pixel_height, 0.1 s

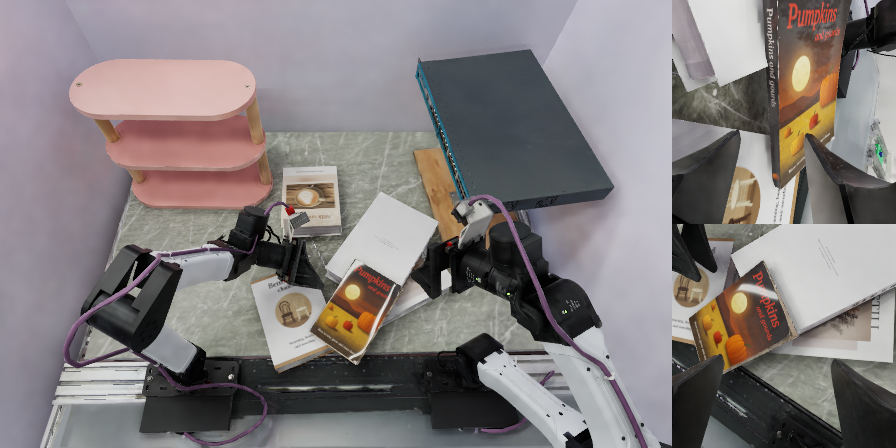R 196 693 333, -52 56 64, 84 22 50, 81. L -32 858 371, 93 36 -4, 29 -81 -50, 50. Camera 966, 1 85 52, 100 -2 0

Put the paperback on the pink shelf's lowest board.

R433266272500500500499 L315289105490507497501
